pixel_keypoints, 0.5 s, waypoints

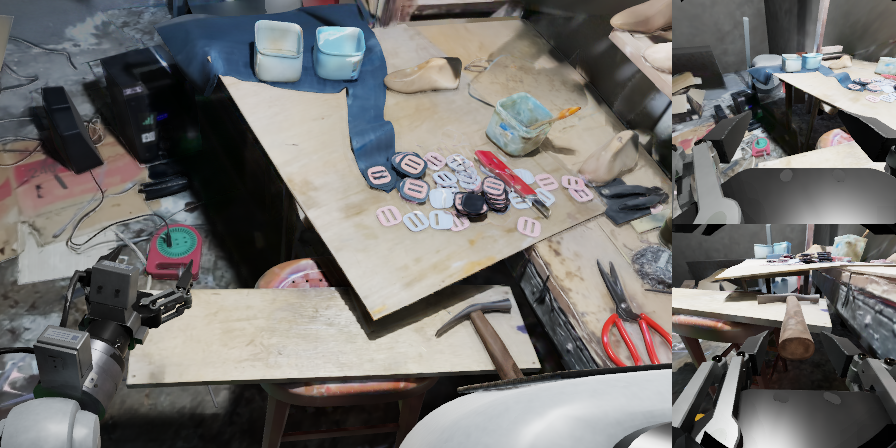R 312 293 893, -35 -63 69, 94 -20 29, 62. L -244 41 772, 14 -61 78, 98 19 -2, 98. Camera 838, 9 -58 -81

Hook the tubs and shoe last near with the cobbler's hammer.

R739865515671779515710759512
